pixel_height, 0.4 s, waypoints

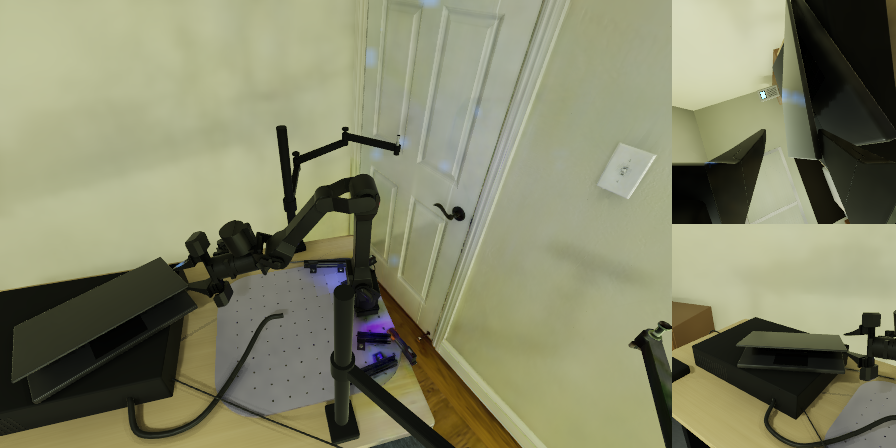R -370 602 543, -96 25 -9, 26 93 -24, 47. Camera 771, 0 63 78, 100 0 0

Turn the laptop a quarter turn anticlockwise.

R182276173500500500499
